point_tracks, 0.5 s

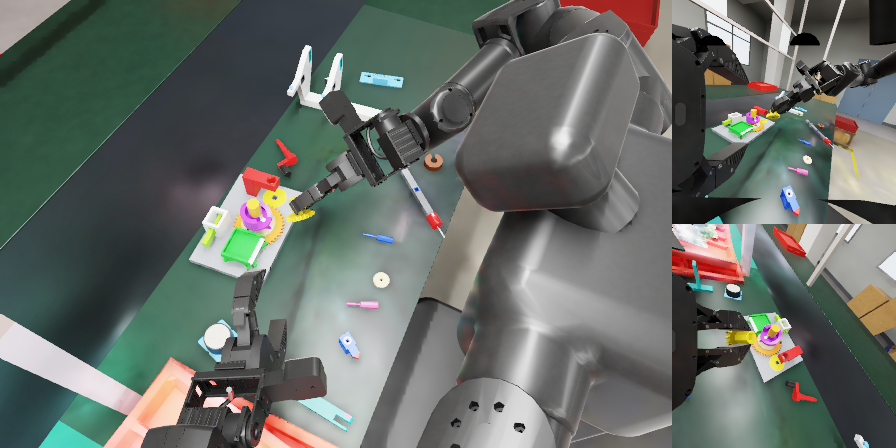R -68 -39 915, -67 41 62, 52 -34 79, 26. L -106 105 750, 7 -61 79, 21 78 59, 108. Camera 886, 0 -52 -85
0: (342.6, 174.9, 0.841)
1: (294.5, 207.8, 0.897)
2: (307.9, 200.8, 0.933)
10: (255.2, 350.4, 0.656)
11: (281.4, 315.6, 0.788)
12: (258.3, 259.9, 0.713)

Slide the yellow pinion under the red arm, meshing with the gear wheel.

0: (351.5, 176.2, 0.898)
1: (302.6, 197.4, 0.956)
2: (306.2, 192.2, 0.971)
10: (256.8, 358.5, 0.643)
11: (288.9, 323.1, 0.773)
12: (240.4, 273.3, 0.713)
